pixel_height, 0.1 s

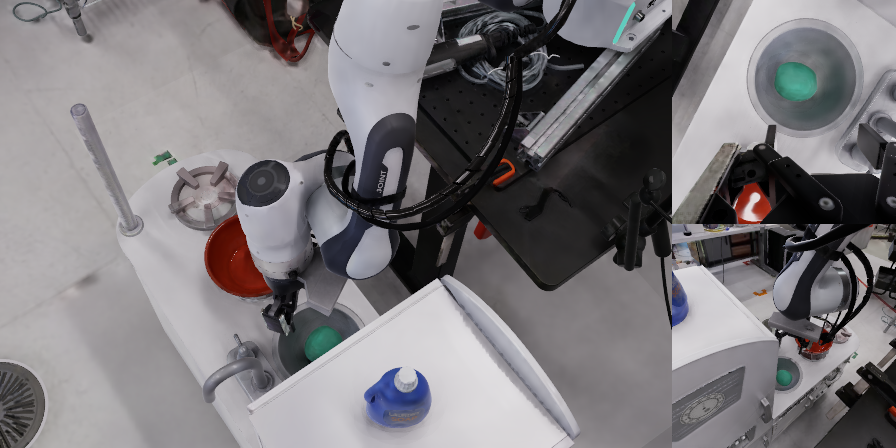R -58 1267 510, 11 99 -9, -40 -4 -92, 72. Camera 1381, 0 89 46, 100 0 0

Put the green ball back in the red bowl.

R309316095501453503499
